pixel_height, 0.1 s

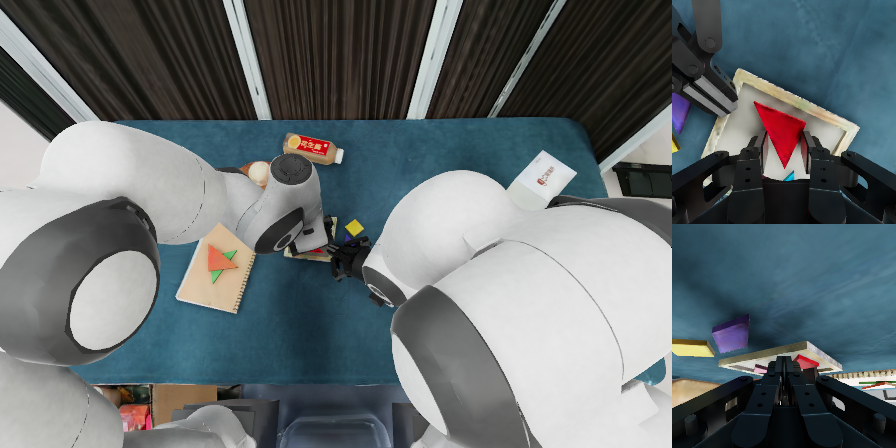R -11 839 304, -62 59 51, -64 0 -77, 1. L -77 844 333, 0 100 0, -95 0 -32, 29. Camera 867, -1 91 41, 100 1 0

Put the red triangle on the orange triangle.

R336258000497499496499 L307240025500500500471
